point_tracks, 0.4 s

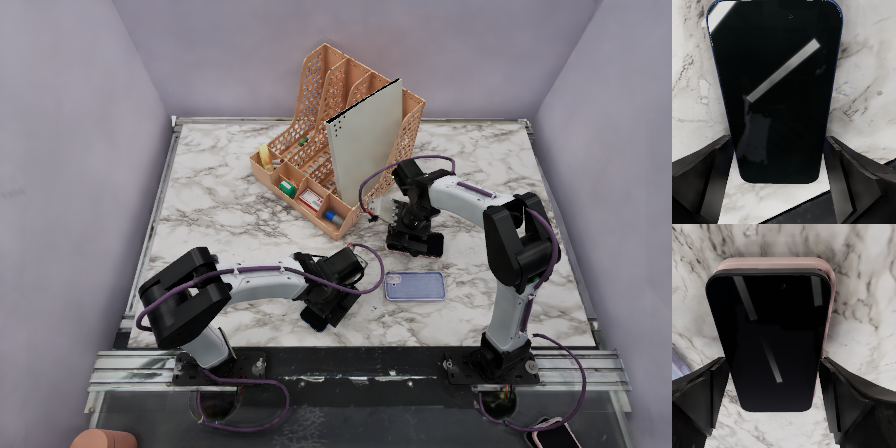R 204 40 1050, -15 46 87, 18 -86 48, 71. L -30 201 971, 18 29 94, 76 57 -32, 71. Camera 958, 1 -50 -87
0: (430.4, 217.6, 0.945)
1: (412.5, 254.9, 1.028)
2: (415.4, 224.4, 1.072)
10: (311.7, 301.5, 0.858)
11: (337.8, 319.2, 0.956)
12: (309.6, 295.3, 0.986)

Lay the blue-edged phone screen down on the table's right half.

0: (431.4, 216.3, 0.944)
1: (413.6, 251.2, 1.030)
2: (416.1, 225.4, 1.068)
10: (311.7, 301.5, 0.858)
11: (335.6, 317.3, 0.959)
12: (311.8, 297.2, 0.983)
